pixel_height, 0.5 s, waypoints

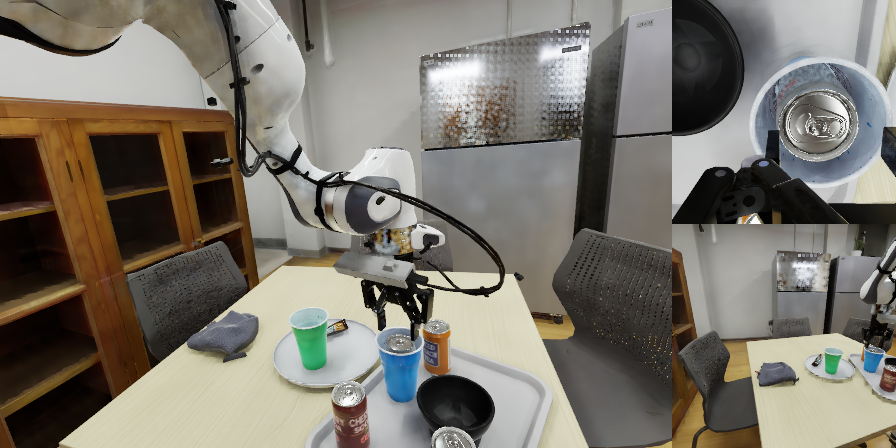R 85 362 567, 0 100 0, -79 0 61, 66. Camera 501, -2 24 97, 100 10 0

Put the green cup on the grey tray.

R354305176500500500477
